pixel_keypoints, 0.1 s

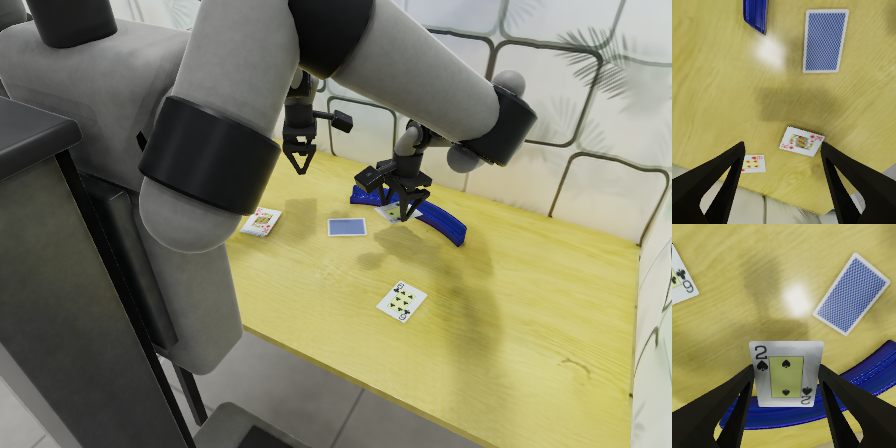R 124 -32 934, -12 81 58, -55 -54 64, 60. L -74 -139 976, 1 78 62, 2 62 -78, 75. Camera 644, 0 -78 -63

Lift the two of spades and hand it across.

R571392494560483491546454494 L463330501466426497467390503
